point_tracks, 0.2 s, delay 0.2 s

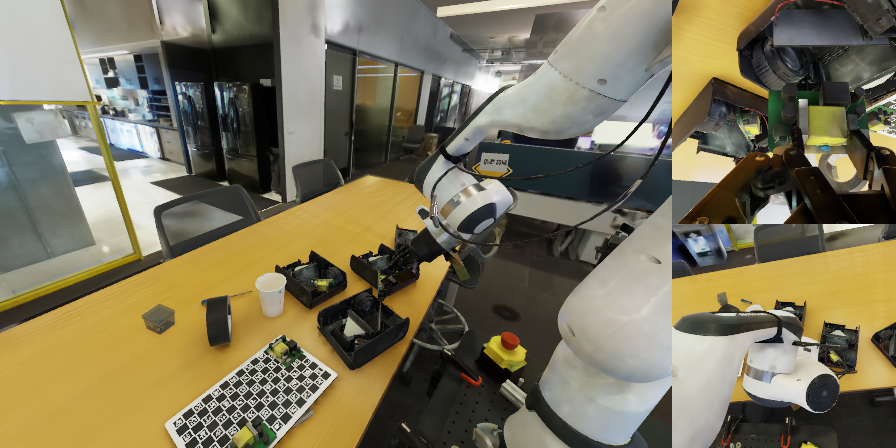R 137 142 734, -66 64 39, -16 39 -91, 35. Camera 603, 4 -91 -42
0: (421.4, 249.9, 0.687)
1: (386.5, 271.2, 0.759)
2: (386.6, 282.6, 0.709)

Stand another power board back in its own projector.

0: (430.1, 255.0, 0.710)
1: (393.2, 275.7, 0.767)
2: (393.4, 280.0, 0.748)
